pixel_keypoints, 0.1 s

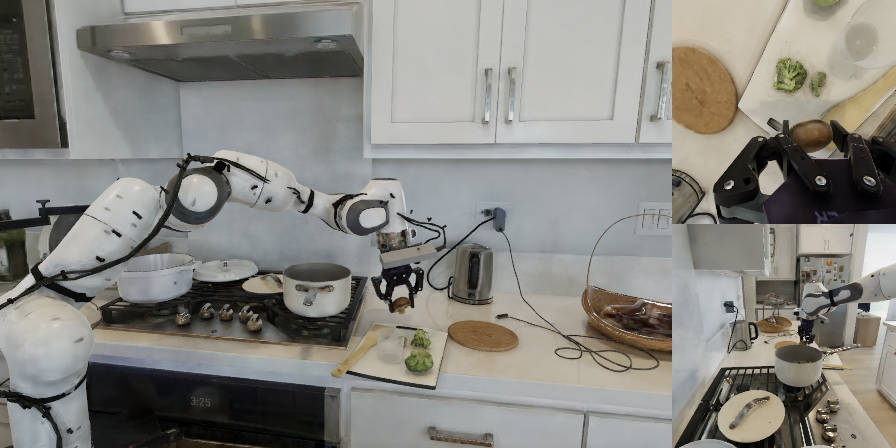R 174 219 1094, 15 97 20, -97 18 -15, 52. Camera 489, 0 -99 -16

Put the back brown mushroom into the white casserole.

R559559501577619499554626501
